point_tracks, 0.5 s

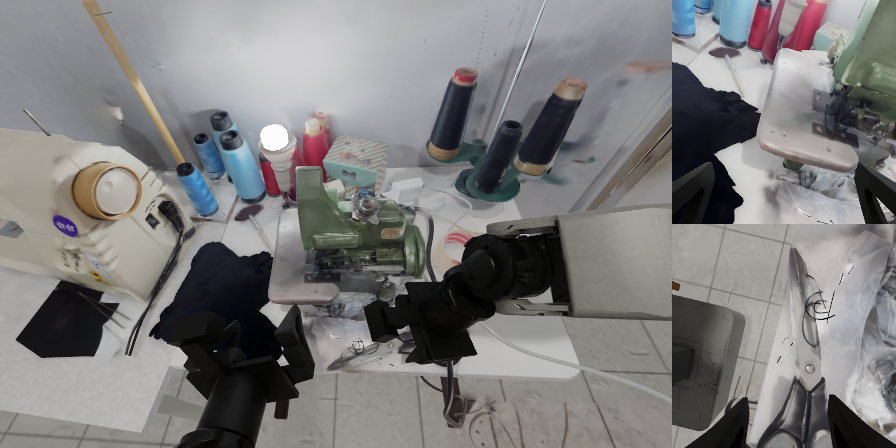R 107 178 459, -33 64 70, -20 -77 61, 47. L -94 130 402, 6 -50 86, 93 -28 -23, 89. Camera 565, -6 -61 -79
0: (454.7, 305.9, 0.375)
1: (414.7, 365.1, 0.438)
2: (399.6, 320.2, 0.479)
10: (232.6, 417.8, 0.298)
11: (302.3, 313.4, 0.389)
12: (229.5, 330.6, 0.414)

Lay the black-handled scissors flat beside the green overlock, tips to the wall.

0: (430.0, 298.7, 0.401)
1: (398.5, 355.5, 0.466)
2: (383.4, 314.1, 0.506)
10: (232.6, 417.7, 0.298)
11: (302.3, 313.4, 0.389)
12: (229.5, 330.5, 0.414)
